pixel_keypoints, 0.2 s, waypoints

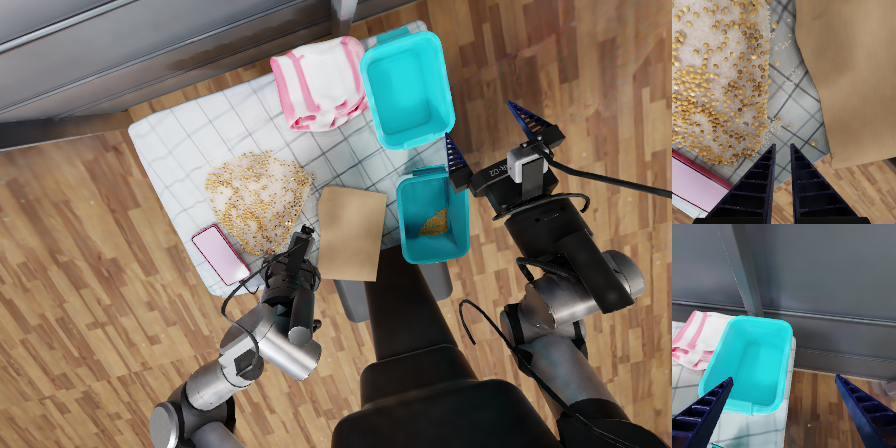R 229 -162 575, -37 -88 30, 89 -43 -16, 103. L -91 66 810, 1 -44 90, 94 31 14, 16. Camera 811, 1 34 -94

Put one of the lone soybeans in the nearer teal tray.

L454586520466543518454538519
